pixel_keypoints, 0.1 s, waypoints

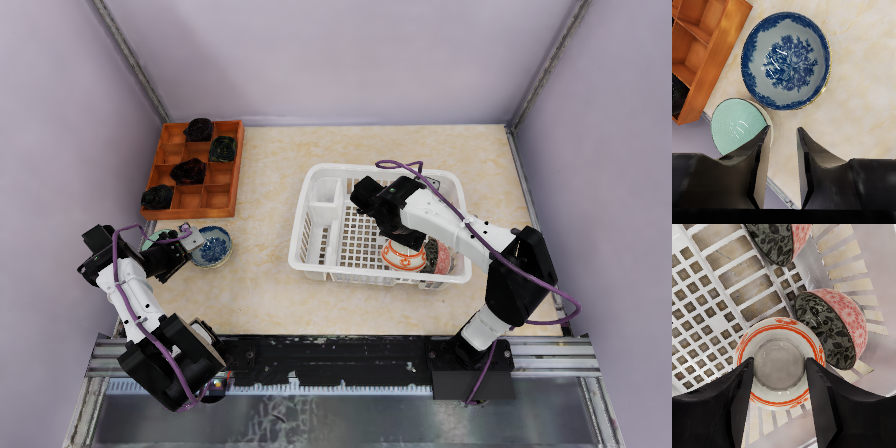R 177 30 895, 45 5 89, 80 42 -43, 49. L -376 80 895, 35 -18 92, 59 81 -6, 24. Camera 947, -3 -48 -87

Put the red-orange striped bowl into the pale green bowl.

R562493458565499459575508481 L323572485372559478360533481
